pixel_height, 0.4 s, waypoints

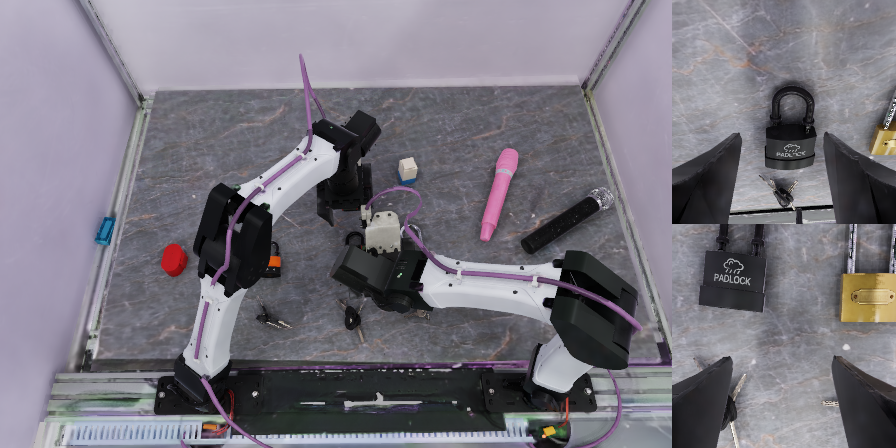R 55 901 369, -5 75 66, 99 -3 10, 73. L -6 906 501, 6 99 12, 100 -6 1, 59. Camera 979, -3 88 47, 100 3 0

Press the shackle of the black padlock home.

R355265061533514502502 L350226062490504499499
